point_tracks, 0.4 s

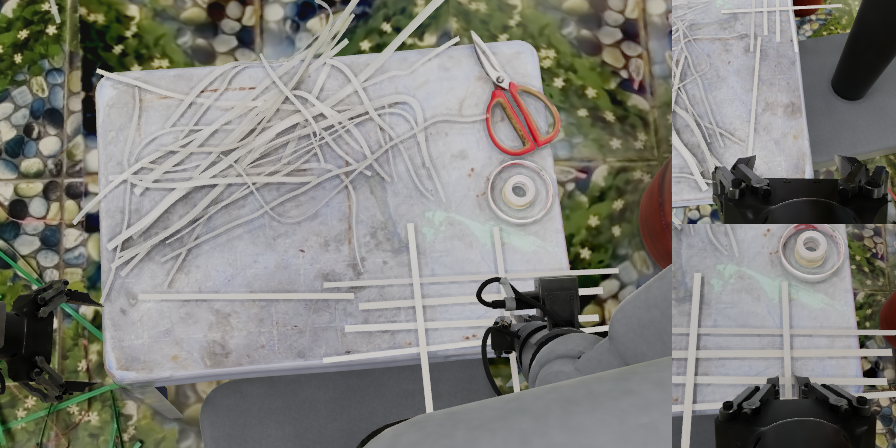R 227 125 1094, -3 -9 100, 100 -8 2, 16. L -279 140 973, 47 19 86, 2 97 -23, 87. Camera 1121, 0 -23 -97
0: (533.7, 340.1, 0.974)
1: (495.8, 320.5, 1.093)
2: (523.1, 318.1, 1.094)
10: (14.2, 336.3, 0.869)
11: (94.7, 390.9, 0.961)
12: (98.6, 298.3, 0.985)

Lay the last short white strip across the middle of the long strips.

0: (506.9, 322.3, 0.967)
1: (464.3, 314.7, 1.085)
2: (489.1, 303.0, 1.088)
10: (14.2, 336.6, 0.869)
11: (94.6, 391.3, 0.961)
12: (98.5, 298.3, 0.985)
